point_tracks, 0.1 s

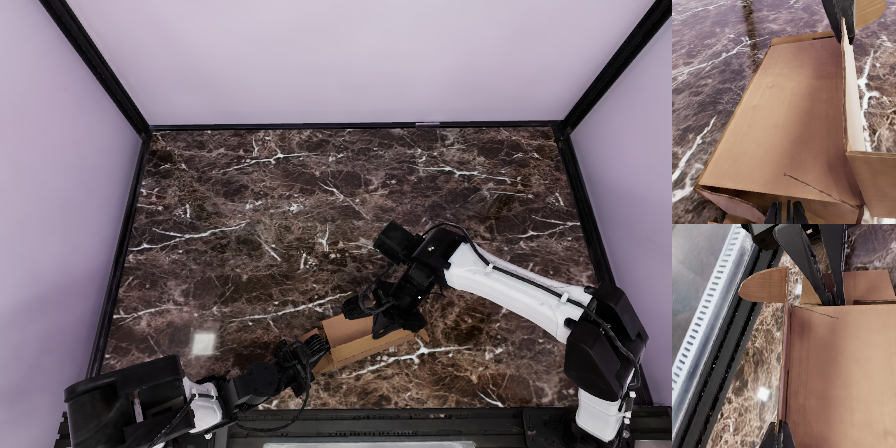R 80 211 780, -46 78 43, -31 -59 74, 2. L -24 254 827, 78 -28 56, 54 77 -36, 2. Camera 908, -1 -42 -91
0: (411.4, 289.4, 0.729)
1: (379.7, 338.1, 0.772)
2: (375.3, 329.1, 0.788)
10: (273.5, 377.9, 0.760)
11: (327.2, 353.5, 0.823)
12: (321.5, 344.0, 0.831)

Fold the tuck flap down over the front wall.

0: (409.9, 287.2, 0.734)
1: (378.5, 336.3, 0.775)
2: (374.2, 327.8, 0.791)
10: (273.5, 378.0, 0.760)
11: (327.3, 353.6, 0.823)
12: (321.5, 343.9, 0.831)
